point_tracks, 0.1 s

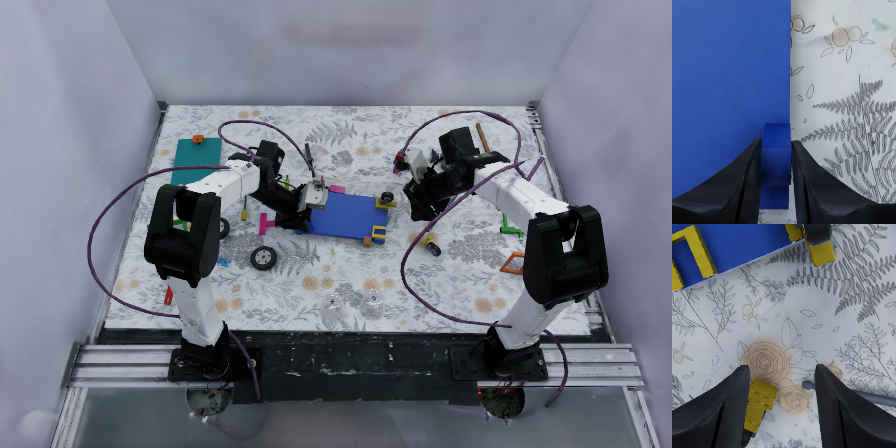R 193 -35 997, -54 21 82, 49 -71 50, 36. L -69 2 1022, 71 43 55, -14 86 -49, 14. Camera 937, -1 -50 -86
0: (455.7, 196.4, 0.899)
1: (412.2, 217.7, 0.983)
2: (421.4, 201.4, 1.011)
10: (268.3, 202.2, 0.956)
11: (306.4, 230.9, 1.014)
12: (308.9, 218.8, 1.031)

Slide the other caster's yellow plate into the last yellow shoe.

0: (456.1, 204.1, 0.878)
1: (419.8, 227.7, 0.975)
2: (433.8, 213.0, 0.999)
10: (269.3, 202.6, 0.955)
11: (307.5, 229.0, 1.017)
12: (308.9, 222.0, 1.027)
